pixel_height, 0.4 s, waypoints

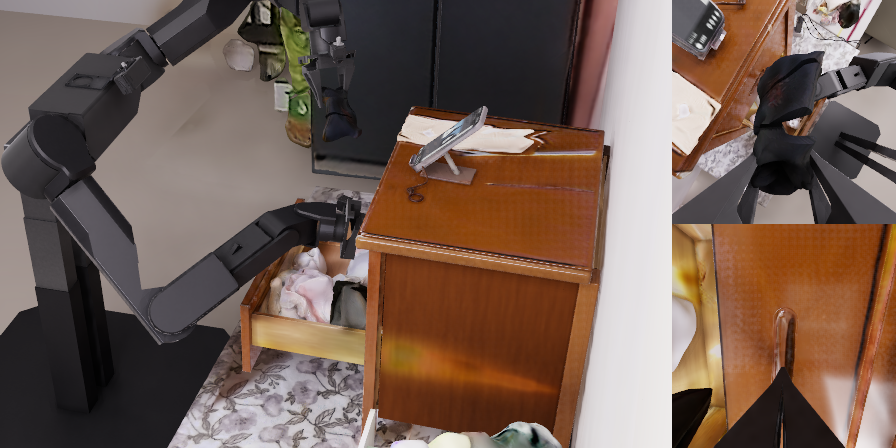R 104 1156 1736, 99 14 -1, 14 -99 0, 0. L -8 933 1867, 12 90 -42, -96 0 -27, 43. Base. Camera 1509, 0 55 84, 100 0 0

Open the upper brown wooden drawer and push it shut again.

R394236352500500500500 L332100576500500500457 B500500500
